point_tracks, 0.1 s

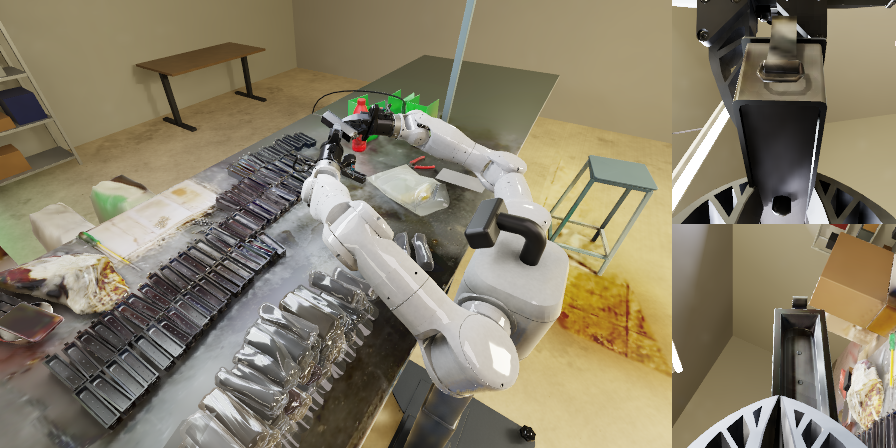R 29 -324 1039, -98 -2 -22, -20 47 86, 2. L 1 -308 1038, 16 -86 49, -19 46 87, 27. Camera 819, 0 -76 -65
0: (380.4, 126.4, 1.065)
1: (346.0, 120.7, 1.029)
2: (344.4, 125.8, 1.048)
10: (330.1, 156.5, 0.979)
11: (335.0, 133.4, 1.059)
12: (337.8, 122.9, 1.018)

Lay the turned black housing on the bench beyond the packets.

0: (379.0, 132.6, 1.076)
1: (346.4, 121.8, 1.033)
2: (344.2, 126.5, 1.048)
10: (327.4, 151.9, 0.963)
11: (334.6, 130.2, 1.042)
12: (336.6, 125.4, 1.027)
